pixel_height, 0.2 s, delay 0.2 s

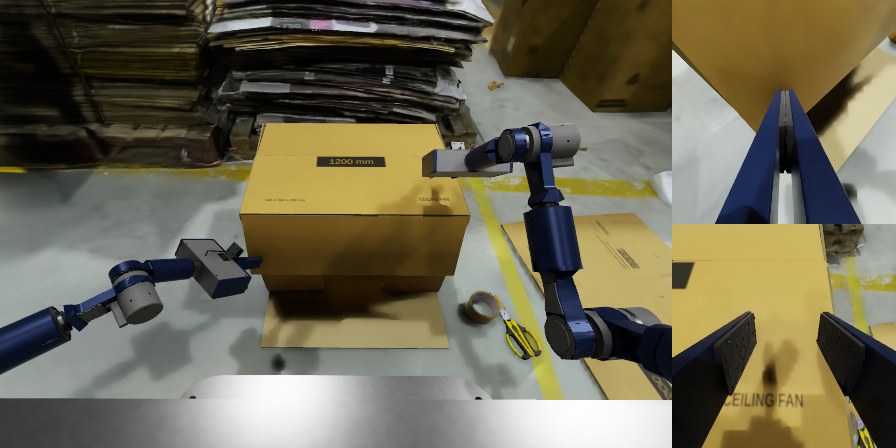R 266 509 615, 0 73 68, 100 1 0, 47. L -200 672 460, 51 67 54, 72 0 -69, 0. Base. Camera 924, 0 75 66, 100 0 0

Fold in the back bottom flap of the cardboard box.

R443173415500500500501 L252255245500500499500 B500500497
